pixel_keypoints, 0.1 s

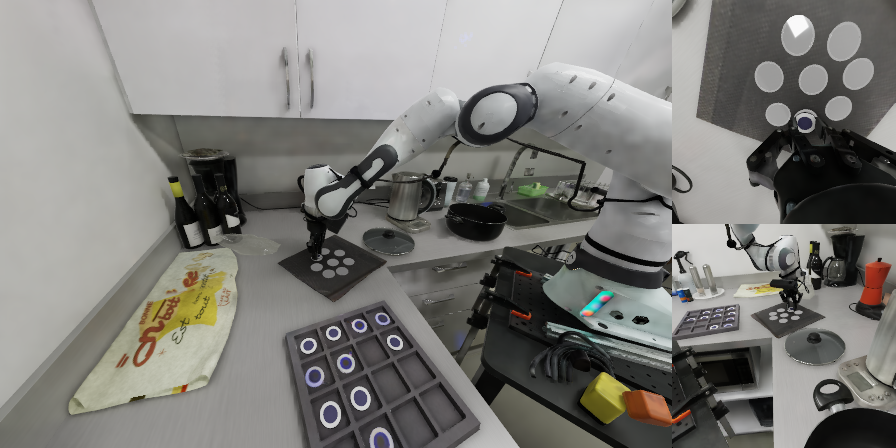R -75 119 815, -4 89 46, -33 42 -85, 35. Camera 498, 2 -89 -46

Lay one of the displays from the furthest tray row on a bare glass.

R481505497483544480480547516
